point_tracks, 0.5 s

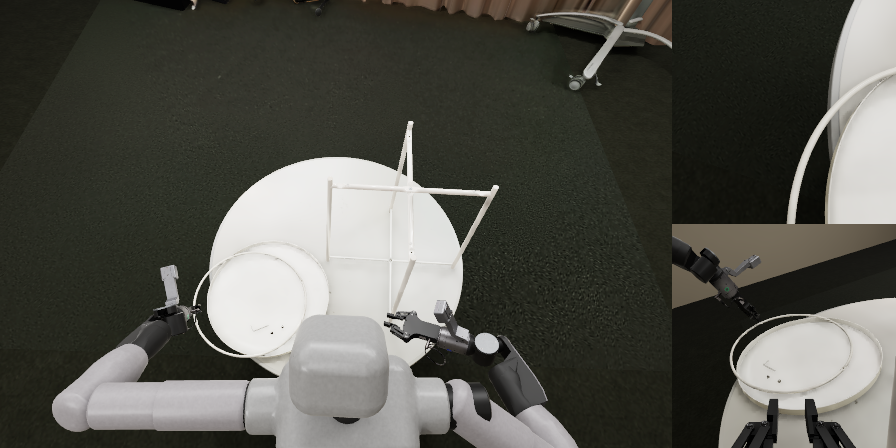R 151 271 1120, -92 -20 35, 39 -66 65, 21. L -489 290 1344, -14 12 98, 95 -25 16, 22. Camera 1376, 0 -51 -86
0: (432.5, 333.0, 1.078)
1: (387.6, 326.3, 1.107)
2: (391.9, 314.6, 1.133)
10: (182.2, 313.8, 1.226)
11: (197.3, 308.3, 1.347)
12: (184.6, 312.0, 1.340)

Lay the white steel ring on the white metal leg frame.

0: (396.4, 333.7, 1.102)
1: (352.8, 329.9, 1.125)
2: (356.9, 318.7, 1.153)
10: (179.2, 313.4, 1.219)
11: (196.5, 299.2, 1.338)
12: (183.3, 301.2, 1.336)
